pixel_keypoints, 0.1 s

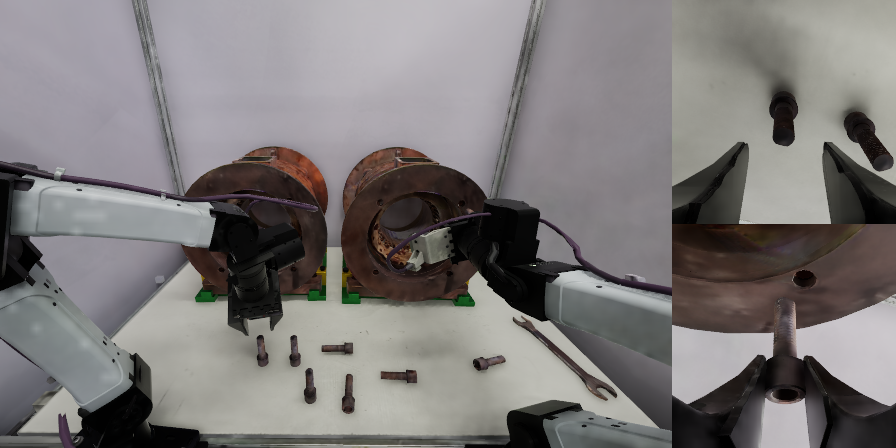R 294 -7 579, 8 -32 94, -28 -92 -29, 21. L -159 205 557, -13 64 76, 96 -10 24, 44. Camera 500, 0 -93 -37

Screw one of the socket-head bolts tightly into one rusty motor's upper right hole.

R663523507634495499634483509 L416613502437646502405655501
